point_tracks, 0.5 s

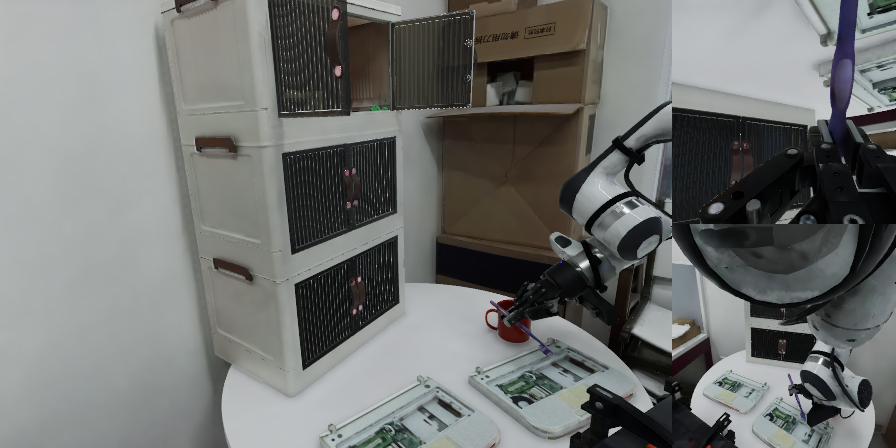R 363 198 853, -78 59 19, -5 23 -97, 13. Camera 580, -6 -96 -26
0: (558.7, 285.8, 0.831)
1: (505.6, 314.6, 0.869)
2: (511.2, 321.7, 0.838)

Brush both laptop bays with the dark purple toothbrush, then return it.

0: (536.3, 230.0, 0.902)
1: (489.4, 260.0, 0.939)
2: (491.2, 262.1, 0.919)
